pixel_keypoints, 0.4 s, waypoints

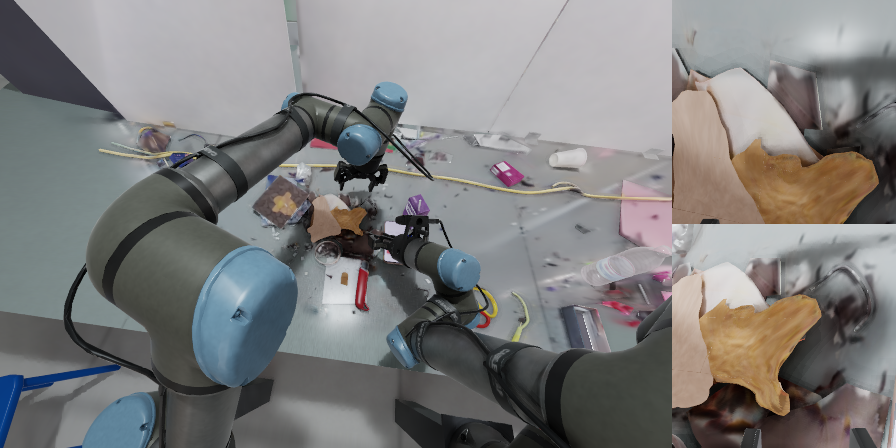R 129 39 768, -37 -19 91, 93 2 38, 46. L 61 -109 784, -16 50 85, 98 3 17, 88. Camera 764, 0 -49 -87

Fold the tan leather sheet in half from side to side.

R565535500 L549436550551471545519469539
